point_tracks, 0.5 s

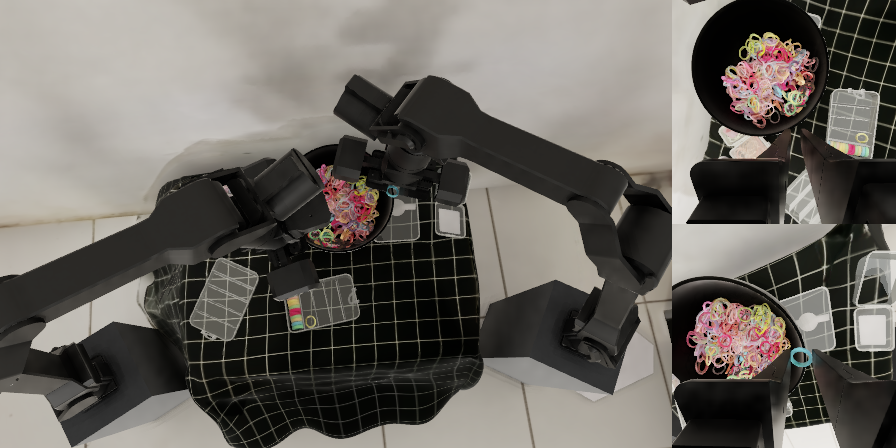R 87 -56 765, -5 26 96, 97 23 -2, 15. L -60 11 731, 29 7 95, 32 93 -17, 10. Camera 829, 0 -27 -96
0: (406.7, 157.7, 0.649)
1: (381.3, 185.6, 0.765)
2: (403.6, 190.8, 0.765)
10: (259.9, 226.1, 0.616)
11: (298.5, 241.2, 0.728)
12: (292.3, 222.4, 0.733)

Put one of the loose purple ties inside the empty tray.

0: (422.0, 156.1, 0.666)
1: (400.6, 184.7, 0.782)
2: (413.1, 188.0, 0.781)
10: (276.2, 221.5, 0.630)
11: (313.1, 238.8, 0.740)
12: (306.9, 220.0, 0.746)
